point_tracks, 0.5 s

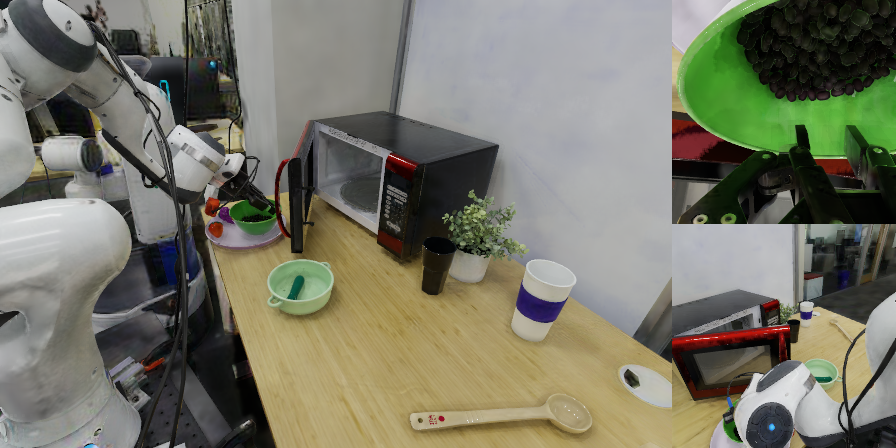R -200 -49 1114, 64 52 56, -34 -46 82, 32. Camera 596, 1 -86 -50
0: (240.3, 185.5, 1.047)
1: (272.7, 211.7, 1.093)
2: (269.5, 204.5, 1.136)

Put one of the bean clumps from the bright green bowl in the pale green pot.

0: (238.2, 200.9, 1.065)
1: (271.5, 224.3, 1.112)
2: (268.2, 216.7, 1.155)
